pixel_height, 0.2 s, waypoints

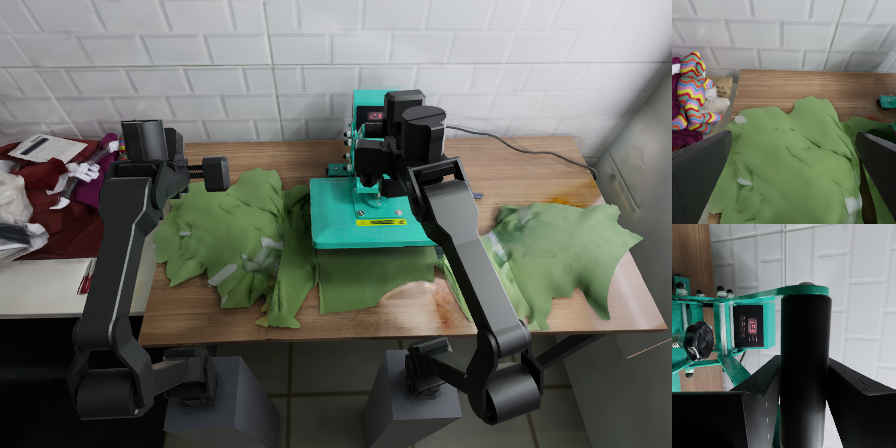R 99 516 546, -18 32 93, -2 -95 32, 24. L -286 601 524, -3 63 78, 100 -1 4, 86. Camera 895, 0 83 55, 100 0 0

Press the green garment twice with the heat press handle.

R390119394502500500495 L188169293500500500501
